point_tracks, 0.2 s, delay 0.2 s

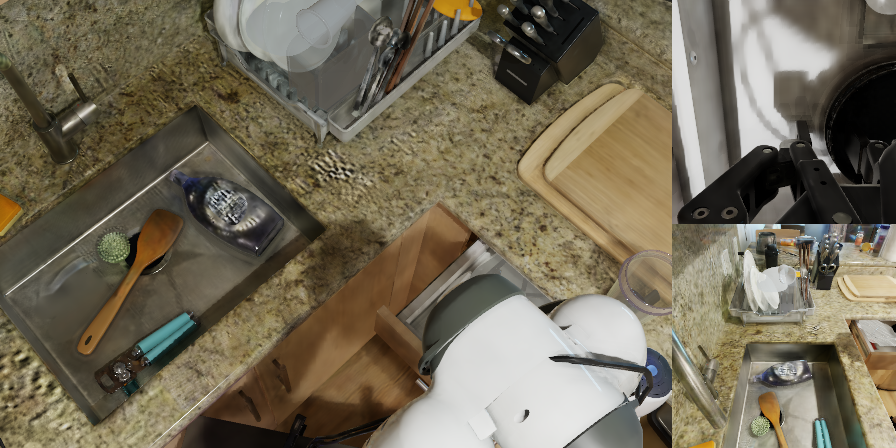R 407 347 1236, -1 45 89, 74 -60 31, 32. Camera 1319, 0 -44 -90
0: (592.1, 408.2, 1.129)
1: (559.5, 433.4, 1.228)
2: (578.4, 412.8, 1.244)

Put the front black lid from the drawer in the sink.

0: (594.2, 406.4, 1.138)
1: (567.9, 424.7, 1.243)
2: (575.1, 416.8, 1.249)
